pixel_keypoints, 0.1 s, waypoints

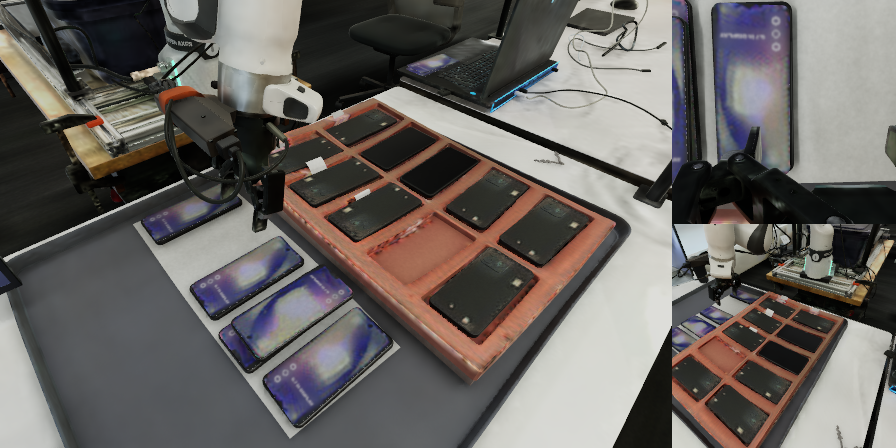R -142 -14 578, -21 83 52, -66 -51 55, 87. Camera 466, 2 -72 -69

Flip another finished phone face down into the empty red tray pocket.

R458425445458573430415505441
